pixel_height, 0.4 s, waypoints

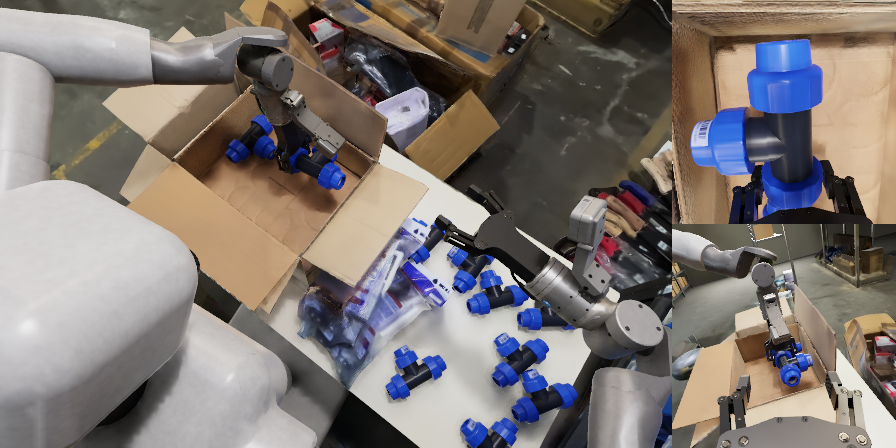R 180 554 233, -70 7 71, 70 19 68, 72. L -83 785 442, 13 98 -13, -56 -4 -83, 55. Camera 1058, 0 94 35, 100 0 0

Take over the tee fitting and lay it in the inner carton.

R459207504500500500501 L304165250517508513459
